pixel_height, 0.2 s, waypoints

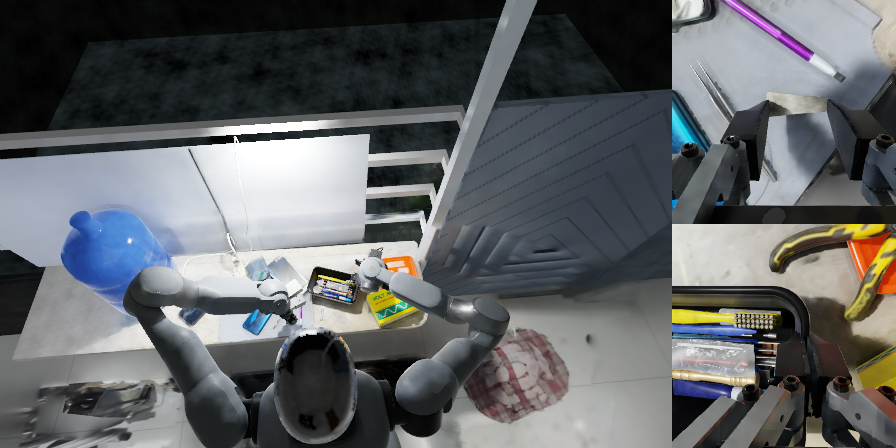R 71 1360 588, -11 96 26, 95 18 -26, 4. L -184 1369 458, 10 99 8, 59 0 -80, 40. Camera 1412, -1 84 54, 100 1 0

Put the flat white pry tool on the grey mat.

R359285052500500500496 L290321031499502500495
